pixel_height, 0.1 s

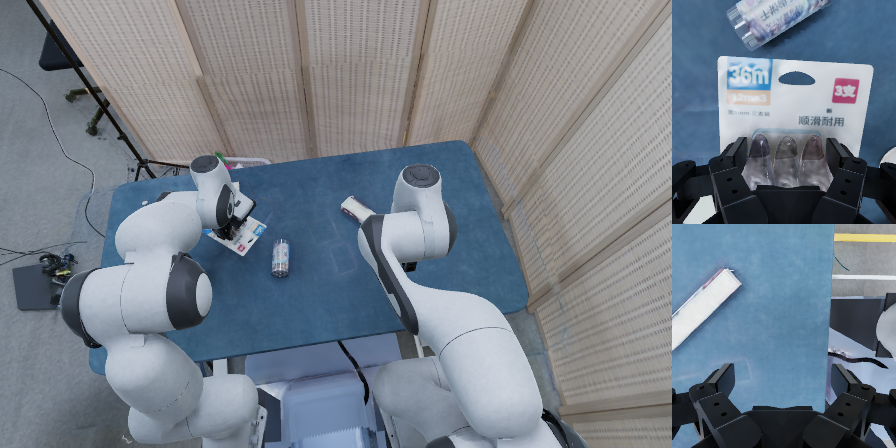R 157 928 424, 2 100 -3, 14 -3 -99, 85. L -331 1093 587, 0 100 -1, -48 -1 -88, 66. Camera 1224, -1 88 48, 100 1 0

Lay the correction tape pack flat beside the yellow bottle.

L225231129500501500460
